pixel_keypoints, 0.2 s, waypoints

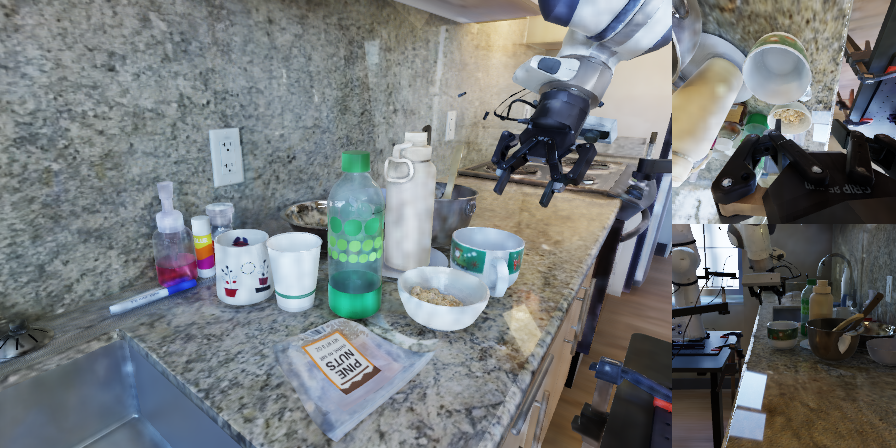R 291 -43 607, -42 91 3, 62 31 -72, 70. Camera 330, 0 -95 -32

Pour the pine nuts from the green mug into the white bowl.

R720357494661451495720473489
